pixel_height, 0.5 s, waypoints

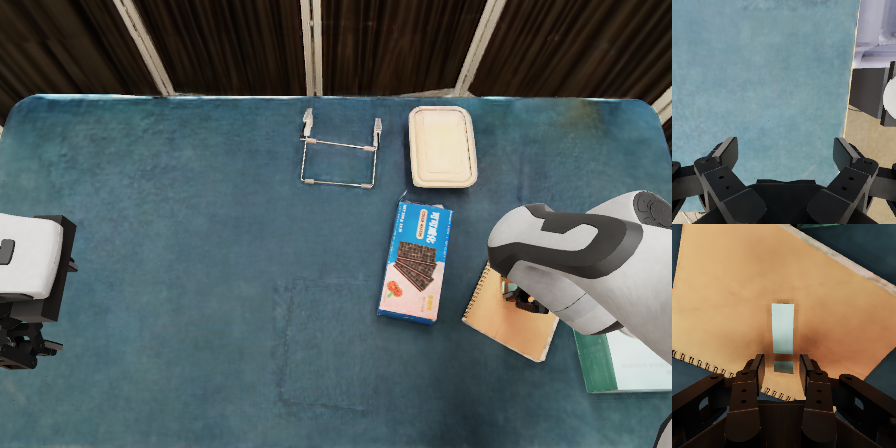R 313 820 220, -17 98 2, -5 1 -100, 33. L -318 542 119, 1 100 -1, 2 -1 -100, 85. Camera 855, 0 93 38, 100 0 0

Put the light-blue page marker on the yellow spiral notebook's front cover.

R528279113499500500547
